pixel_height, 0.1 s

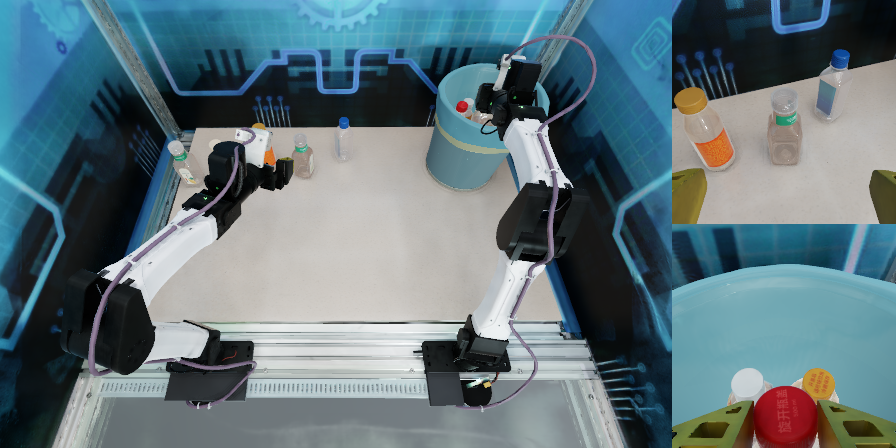R 406 568 722, 18 44 88, 98 -1 -19, 28. L -162 599 534, 29 37 88, 95 1 -32, 80. Camera 852, 0 86 50, 100 1 0

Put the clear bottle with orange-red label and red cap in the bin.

R490098270498497502472 L271158253500500500501
